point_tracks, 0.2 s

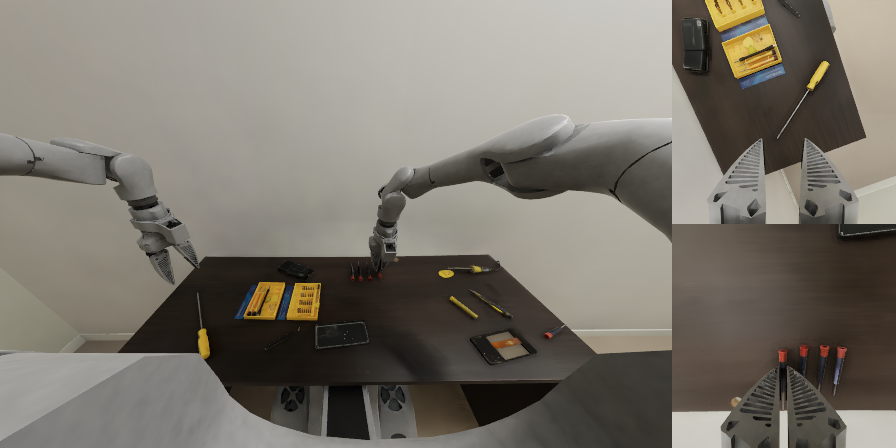R 178 183 786, 2 78 62, -100 2 1, 9. L -497 158 613, 0 86 50, -35 47 -81, 69. Base. Camera 592, 0 -86 -50
0: (382.4, 247.6, 0.711)
1: (382.1, 267.7, 0.786)
2: (375.2, 267.8, 0.786)
10: (166.9, 242.5, 0.552)
11: (169.1, 282.3, 0.577)
12: (196.6, 263.7, 0.649)
base: (0.000, 0.000, 0.000)

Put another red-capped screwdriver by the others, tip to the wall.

0: (381.8, 249.9, 0.715)
1: (380.9, 269.7, 0.790)
2: (375.1, 269.8, 0.790)
10: (167.0, 242.4, 0.553)
11: (169.0, 282.2, 0.577)
12: (196.8, 263.5, 0.649)
base: (0.000, 0.000, -0.001)
